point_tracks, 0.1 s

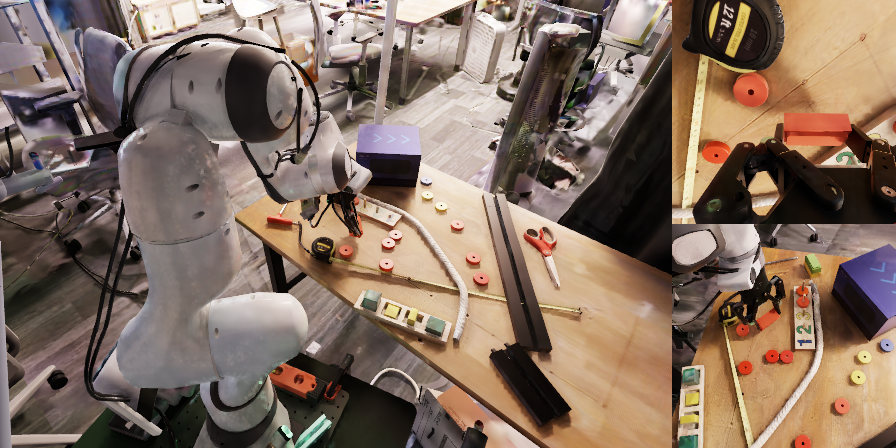R 52 1 1088, 27 65 71, -11 -71 70, 63. Camera 781, -1 -73 -68
0: (343.8, 192.8, 1.003)
1: (357.4, 235.4, 1.059)
2: (353.0, 213.5, 1.117)

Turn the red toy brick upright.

0: (334.7, 197.4, 1.011)
1: (360.0, 229.0, 1.073)
2: (356.7, 218.0, 1.104)
